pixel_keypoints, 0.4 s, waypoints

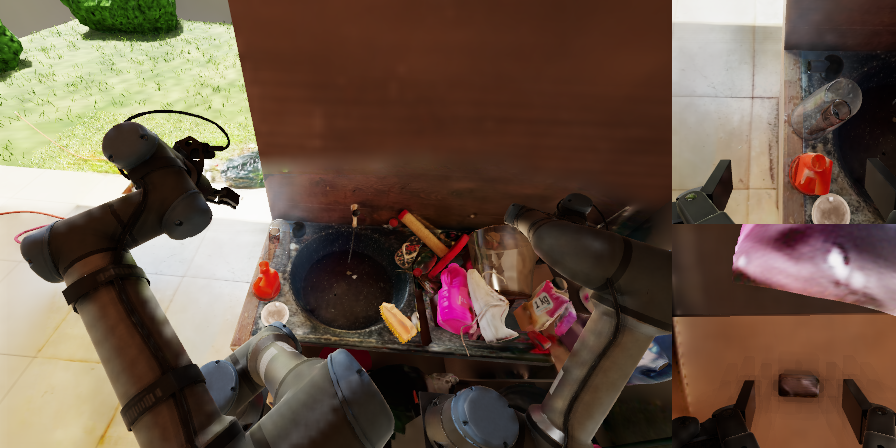R 806 130 1120, 10 65 75, -8 76 -64, 61. L -308 -49 726, 4 24 97, 100 4 -5, 87. Camera 931, 2 -67 -74

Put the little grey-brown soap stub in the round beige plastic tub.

R710524509692539508700564509 L359448500404473500363471500
